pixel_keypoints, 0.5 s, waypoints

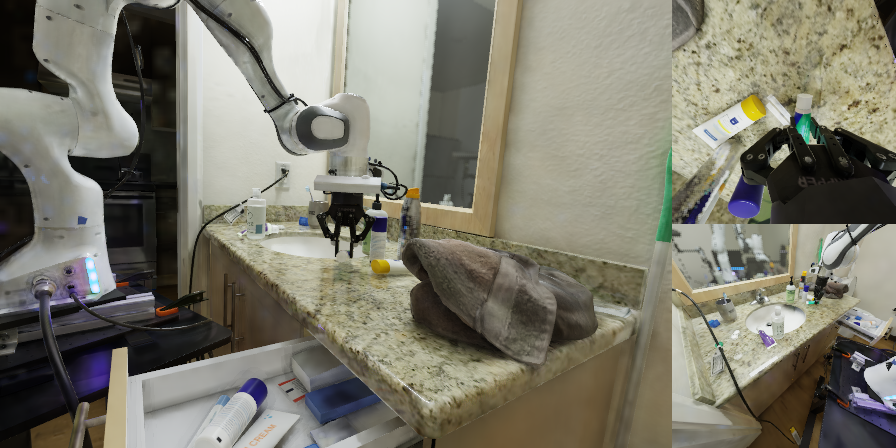R 19 66 774, -4 99 15, -99 -6 14, 29. Camera 208, 6 -99 -14

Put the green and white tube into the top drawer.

R511419486512498488503498482
